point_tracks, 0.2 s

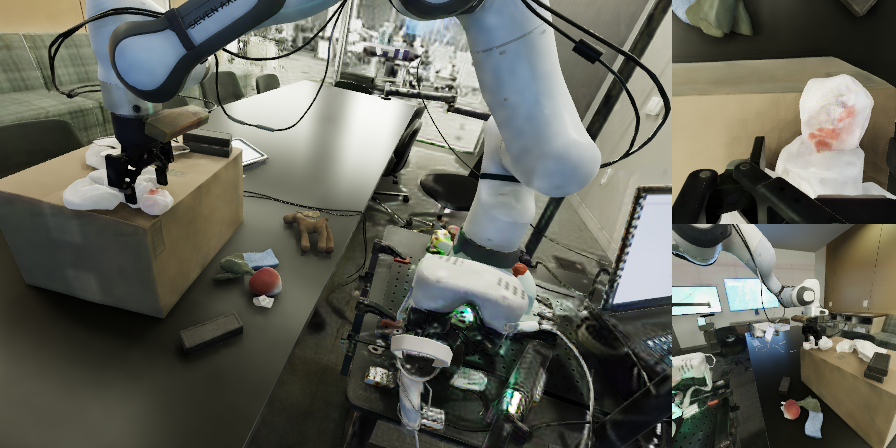R -381 -61 678, -16 83 53, -22 50 -84, 87. Camera 664, 16 -83 -53
0: (138.8, 136.7, 0.614)
1: (165.2, 183.6, 0.723)
2: (128.8, 206.1, 0.633)

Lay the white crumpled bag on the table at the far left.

0: (140.9, 140.0, 0.617)
1: (166.9, 186.4, 0.726)
2: (130.4, 209.0, 0.635)
